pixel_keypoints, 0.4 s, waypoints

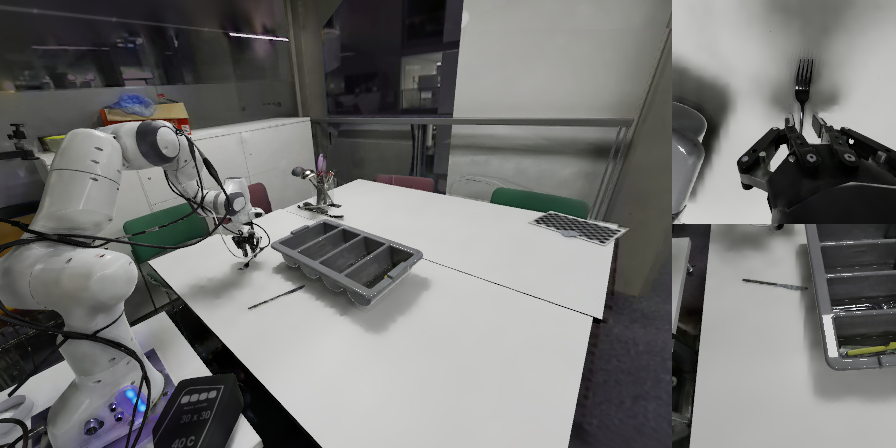R -371 134 1241, 6 91 41, -97 -5 26, 35. Camera 650, -7 -90 -42

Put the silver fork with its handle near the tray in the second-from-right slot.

R411514508422551508409549511
